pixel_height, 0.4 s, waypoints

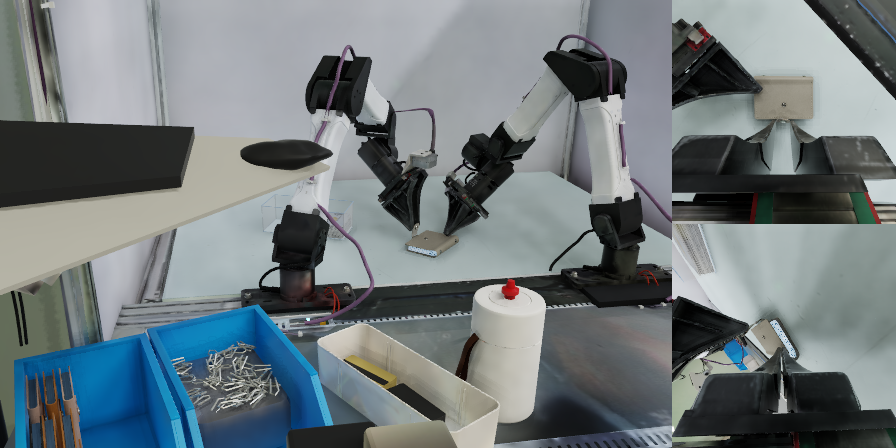R 250 507 1342, -70 70 -13, 69 71 13, 0. L 171 484 1332, 63 65 -44, -56 -1 -83, 20. Camera 534, 0 35 94, 100 0 0

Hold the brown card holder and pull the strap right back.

R452236014498501493500 L409225041505501507496
